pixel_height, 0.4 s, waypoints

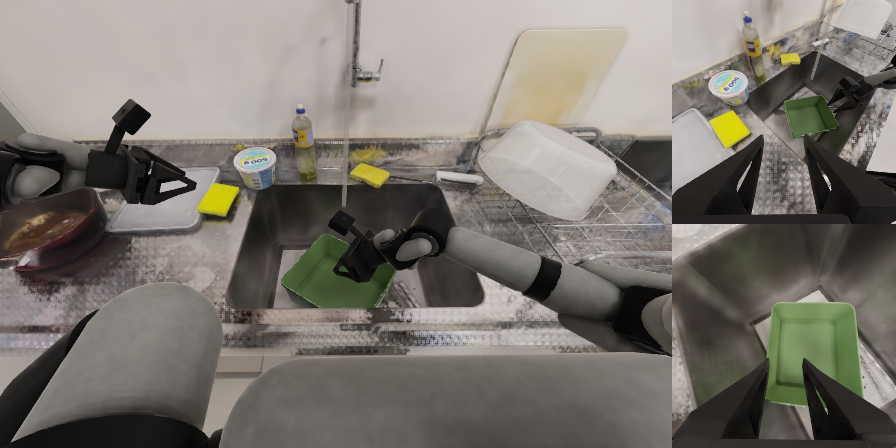R 9 521 371, -60 76 25, 49 11 86, 40. L -280 300 404, 62 57 54, 69 -6 -72, 49. Base. Camera 795, -1 72 69, 100 1 0

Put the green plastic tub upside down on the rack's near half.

R319291196483498449499 L184180495500500500501 B500500500
